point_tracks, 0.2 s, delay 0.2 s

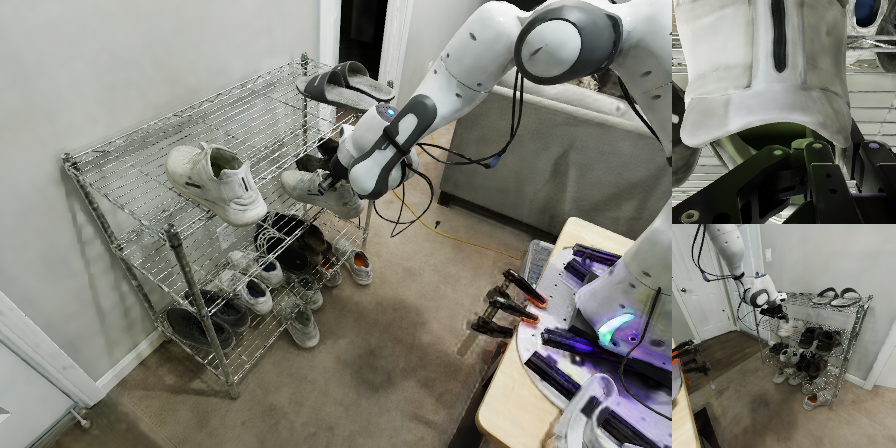R -35 -101 1062, -45 41 79, -57 55 -61, 12. Camera 661, 4 -71 -70
0: (343.0, 167.6, 0.967)
1: (327.4, 186.8, 1.072)
2: (320.8, 192.2, 1.052)

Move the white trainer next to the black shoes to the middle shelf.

0: (332.9, 172.4, 1.006)
1: (315.1, 189.2, 1.107)
2: (311.0, 192.4, 1.094)
